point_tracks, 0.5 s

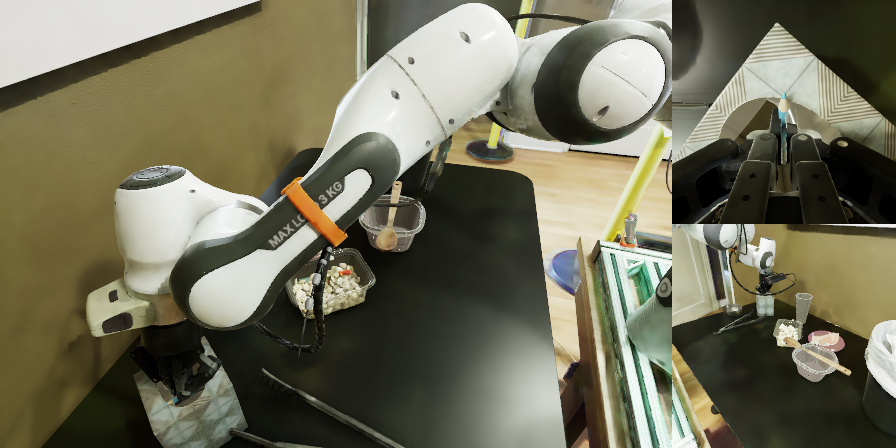R -230 255 574, -9 89 45, -97 -18 18, 6. Camera 654, -4 -79 -61
0: (172.6, 333.8, 0.520)
1: (189.0, 397.8, 0.572)
2: (173.1, 393.2, 0.576)

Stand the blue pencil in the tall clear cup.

0: (172.4, 330.1, 0.515)
1: (187.4, 394.5, 0.567)
2: (175.2, 391.0, 0.571)
